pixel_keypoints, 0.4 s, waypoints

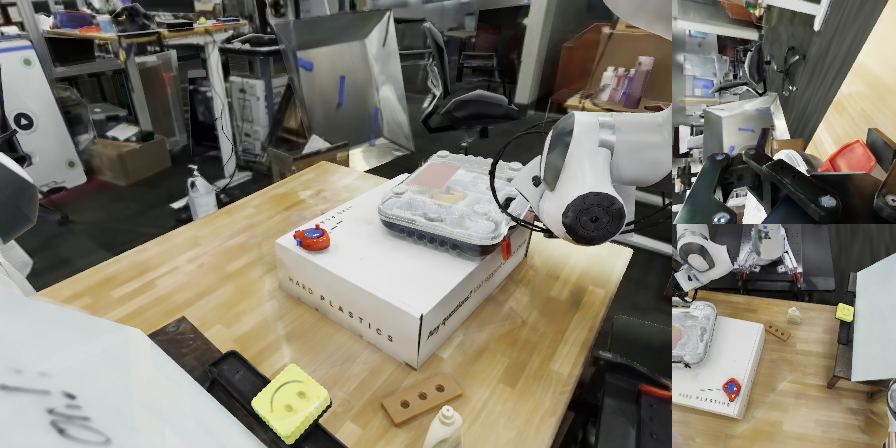R 420 -58 859, 30 -15 94, 6 99 14, 84. Camera 538, -3 -87 -50

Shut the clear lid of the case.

R721452482701409489715479480
